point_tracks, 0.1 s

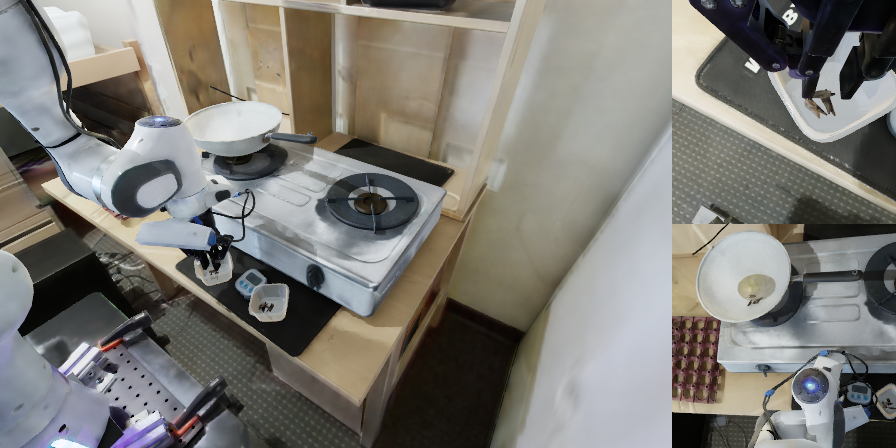R -288 92 781, 0 76 65, 99 9 -11, 23. Camera 624, -1 -76 -65
0: (197.0, 224.3, 0.703)
1: (202.1, 263.1, 0.783)
2: (220.0, 265.0, 0.779)

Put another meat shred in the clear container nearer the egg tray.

0: (196.7, 222.8, 0.701)
1: (202.4, 261.6, 0.781)
2: (220.1, 263.3, 0.777)
